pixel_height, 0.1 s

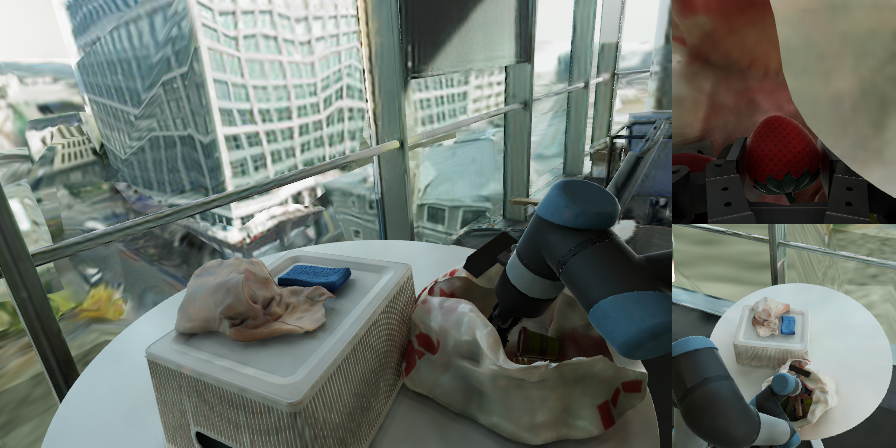R 211 420 556, -18 89 41, 80 -11 59, 42. Camera 471, -4 33 94, 99 12 0

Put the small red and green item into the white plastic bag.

R493339046500500500460
